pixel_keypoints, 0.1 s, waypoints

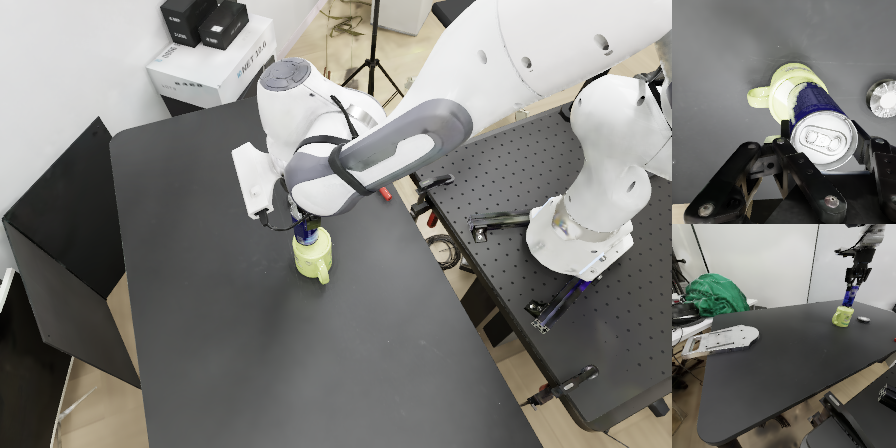R -60 -19 832, 0 51 86, -32 -82 48, 53. Camera 894, 0 -53 -85

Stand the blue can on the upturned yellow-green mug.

R469434509475499518470479496
